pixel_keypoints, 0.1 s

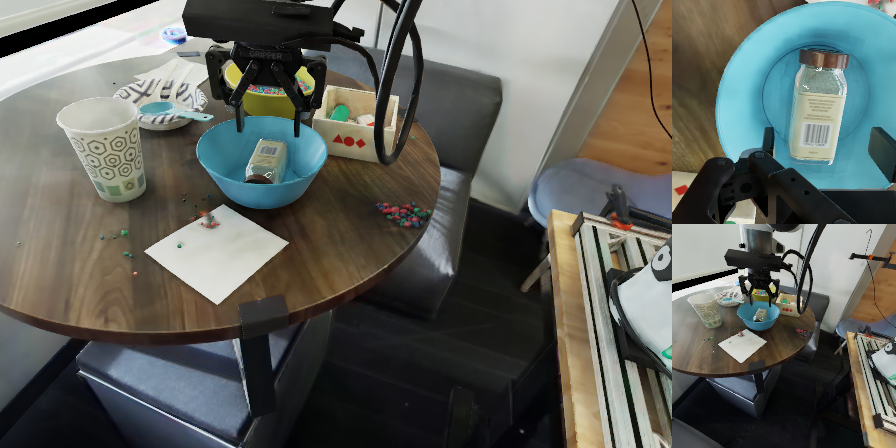R -90 -127 548, -9 74 67, -100 -8 -4, 71. Camera 372, 9 -74 -67

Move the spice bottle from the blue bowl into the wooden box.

R427217496461363494397353496
